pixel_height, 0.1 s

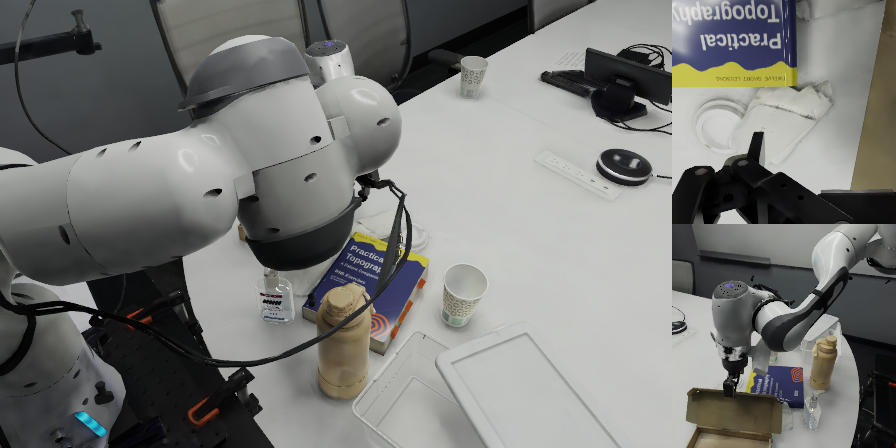R 25 730 845, 12 99 8, -87 7 50, 88. Camera 888, 0 70 71, 100 0 0

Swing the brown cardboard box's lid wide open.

R349191158507498511500
